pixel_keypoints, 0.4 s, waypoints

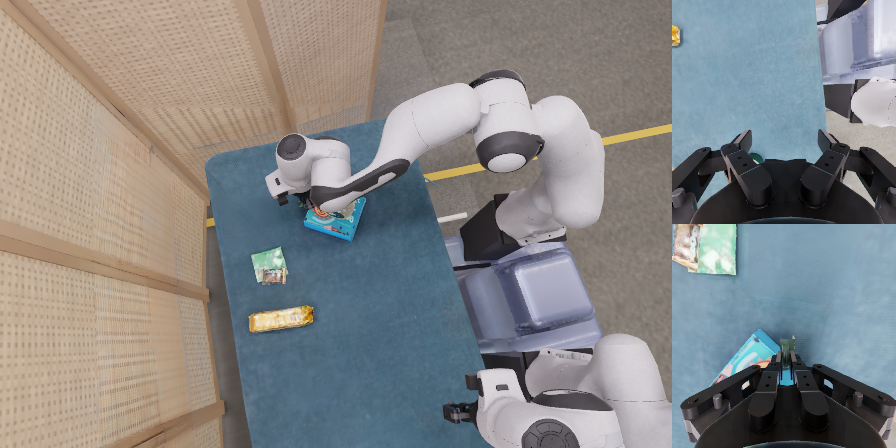R -97 -77 1211, 2 31 95, -40 -87 29, 9. L 294 393 845, 0 28 96, 100 -6 1, 85. Camera 1234, 0 -28 -96

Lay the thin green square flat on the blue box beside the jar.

R473463492477487495474479492
